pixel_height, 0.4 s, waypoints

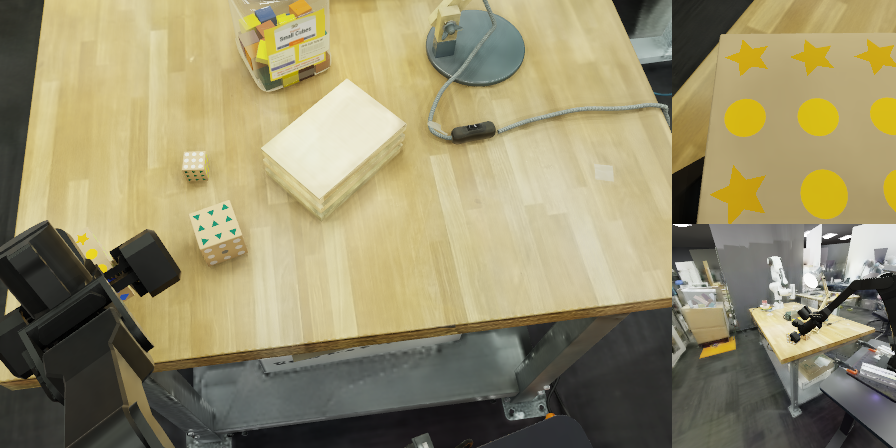R -296 656 269, -41 72 56, 81 0 59, 65. Camera 743, -2 89 46, 100 3 0

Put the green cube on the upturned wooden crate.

R095281112500498500460
